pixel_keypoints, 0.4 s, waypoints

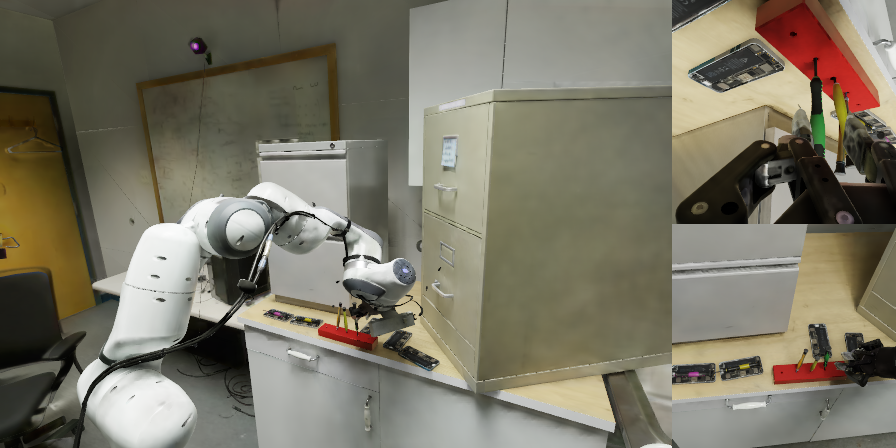R 83 315 1117, -25 54 80, -92 13 -37, 34. Camera 669, -4 -97 -23

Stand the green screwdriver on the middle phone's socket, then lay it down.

R532630533527646529516650532
